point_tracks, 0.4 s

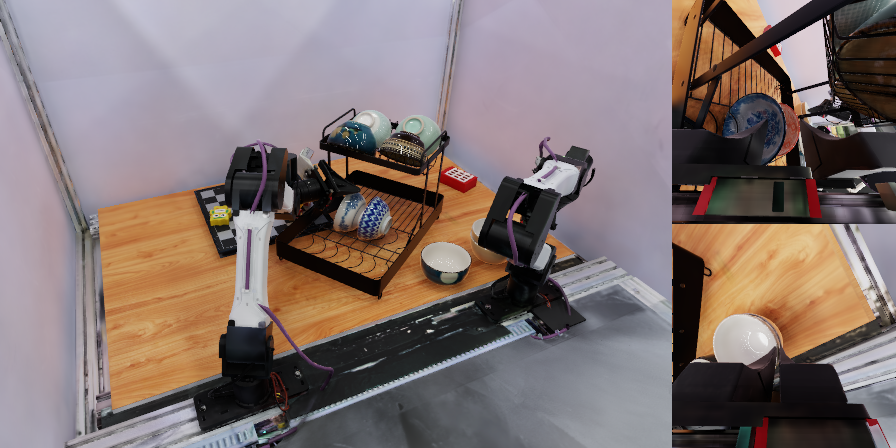R 444 17 1160, -10 30 95, 96 27 2, 5. L 36 -77 1227, 82 -22 53, 35 -53 -77, 51. Camera 775, 0 -81 -58
0: (546.4, 215.5, 1.046)
1: (515.8, 229.8, 1.159)
2: (525.6, 232.7, 1.160)
10: (310.3, 203.3, 1.163)
11: (355.6, 185.6, 1.199)
12: (345.0, 201.8, 1.254)

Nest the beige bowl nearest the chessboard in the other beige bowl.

0: (546.7, 215.9, 1.047)
1: (517.3, 230.3, 1.161)
2: (525.3, 232.4, 1.161)
10: (311.6, 202.3, 1.165)
11: (356.1, 183.6, 1.202)
12: (345.8, 199.7, 1.257)
